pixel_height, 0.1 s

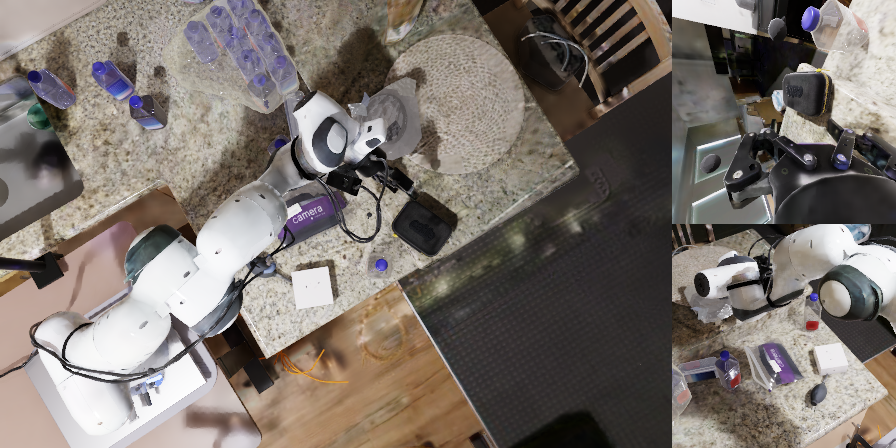R 170 1350 215, 70 52 -50, -41 86 31, 88. Camera 1570, 0 99 11, 100 0 0

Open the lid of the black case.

R410193225497500499500
